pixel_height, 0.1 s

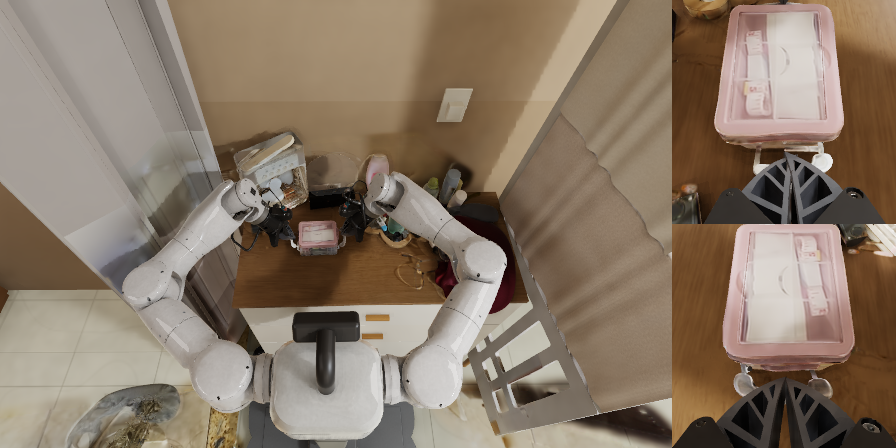R 30 1037 647, -50 86 -2, -6 -1 100, 0. L -142 1039 633, 50 87 3, 6 0 -100, 0. Camera 1104, 0 83 55, 100 0 0

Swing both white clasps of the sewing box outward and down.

R345235059500500500500 L292238059500500500500
